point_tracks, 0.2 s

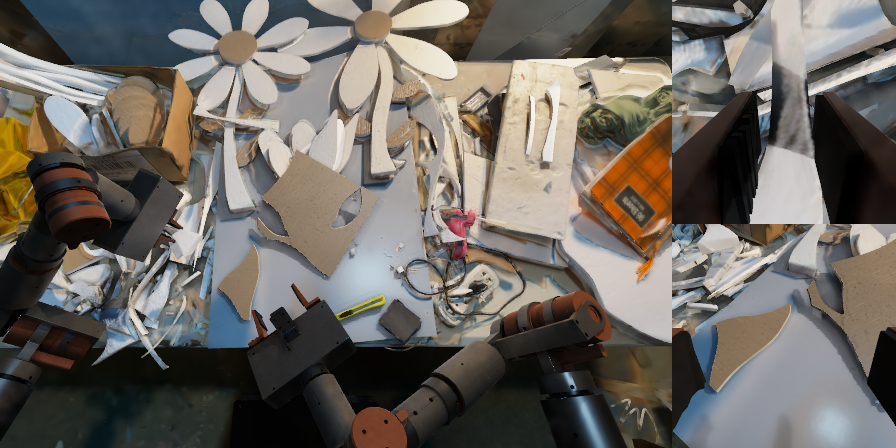R -101 143 576, -47 -50 73, 83 -53 17, 71. L -339 15 674, 0 28 96, 39 -88 26, 22. Base. Camera 783, 1 -29 -96
0: (306.1, 360.3, 0.488)
1: (255.7, 320.9, 0.568)
2: (300.4, 291.0, 0.584)
10: (136.5, 213.5, 0.559)
11: (176.0, 222.6, 0.679)
12: (165.3, 240.7, 0.669)
base: (0.000, 0.000, 0.000)

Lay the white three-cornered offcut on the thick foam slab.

0: (306.0, 360.2, 0.488)
1: (255.5, 321.0, 0.568)
2: (300.6, 290.8, 0.584)
10: (186.1, 227.4, 0.543)
11: (212.8, 233.6, 0.663)
12: (202.2, 245.5, 0.656)
